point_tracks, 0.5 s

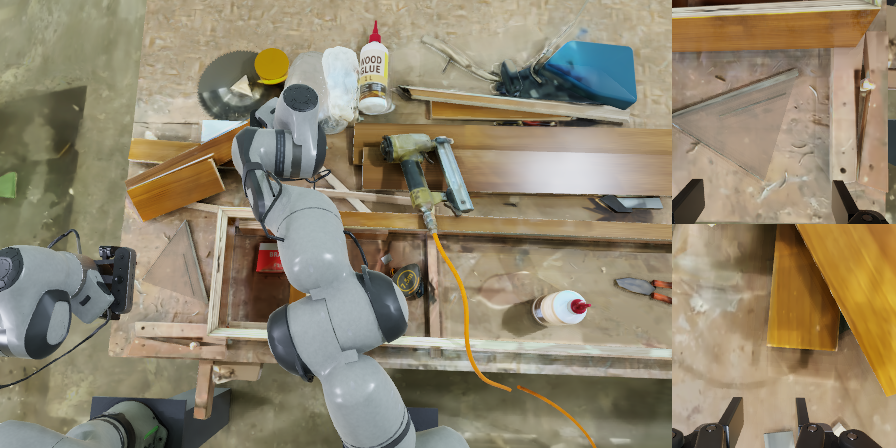R -132 -156 1329, -20 24 95, 1 -97 25, 40. L -444 132 1122, 19 19 96, -3 98 -19, 88. Camera 1323, 0 -21 -98
0: (289.6, 145.1, 1.215)
1: (284.1, 174.3, 1.322)
2: (284.8, 152.3, 1.337)
10: (95.7, 280.1, 1.006)
11: (128.2, 310.3, 1.112)
12: (133.6, 260.1, 1.132)

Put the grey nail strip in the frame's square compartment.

0: (291.3, 145.4, 1.216)
1: (292.6, 174.3, 1.326)
2: (290.1, 152.1, 1.339)
10: (85.7, 283.2, 1.003)
11: (118.8, 313.5, 1.108)
12: (124.5, 263.3, 1.129)
